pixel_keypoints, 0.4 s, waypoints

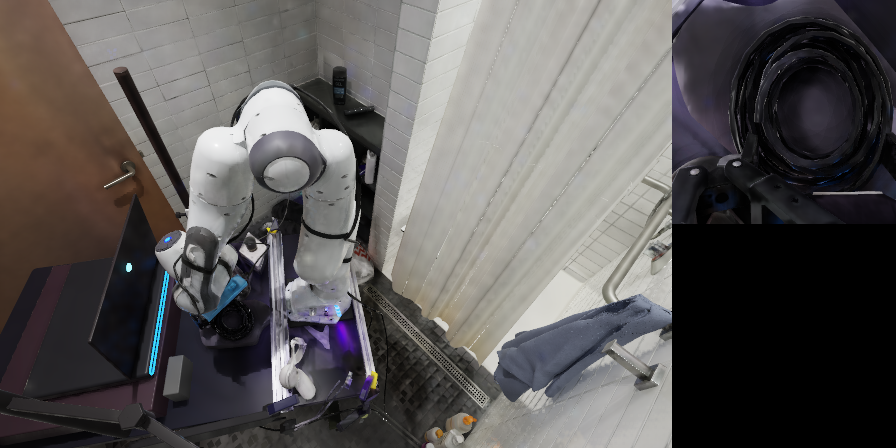R -333 282 974, 17 72 67, -61 62 -50, 88. Camera 986, 0 -63 -78

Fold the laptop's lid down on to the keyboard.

R375604501407616503378660498
